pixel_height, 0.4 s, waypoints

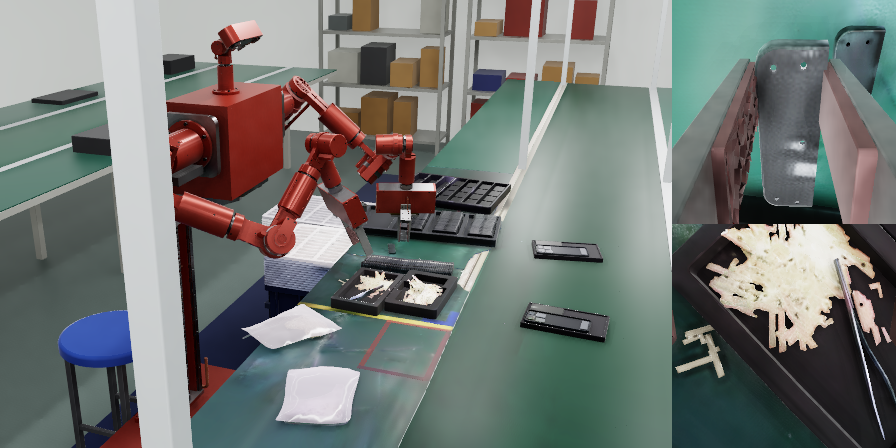R 64 714 1804, 37 91 16, 39 -1 -92, 74. L 194 785 2047, 1 97 25, -100 0 3, 19. Camera 841, 0 34 94, 100 0 0

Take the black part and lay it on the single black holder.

R361245127500500500501 L399239045500500500481
